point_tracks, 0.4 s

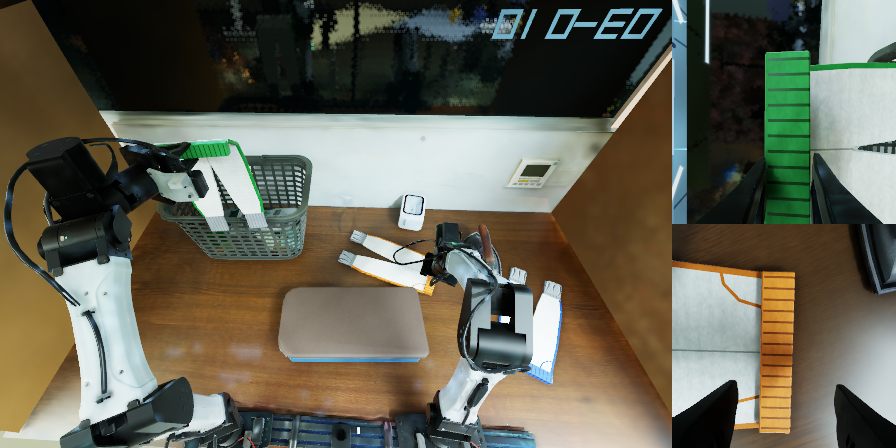R 323 157 905, 18 34 92, 91 31 -29, 61. L -280 -133 537, 42 -63 66, 6 74 67, 27. Camera 862, -2 -65 -76
0: (443.9, 265.5, 0.795)
1: (424.8, 268.9, 0.917)
2: (450.5, 278.1, 0.894)
10: (130.6, 188.1, 0.458)
11: (192.2, 164.1, 0.552)
12: (182.1, 141.7, 0.521)

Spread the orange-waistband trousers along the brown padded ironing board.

0: (440.4, 266.8, 0.788)
1: (422.4, 268.9, 0.911)
2: (447.7, 278.2, 0.887)
10: (118.3, 183.6, 0.431)
11: (182.7, 148.6, 0.509)
12: (177.8, 138.6, 0.494)
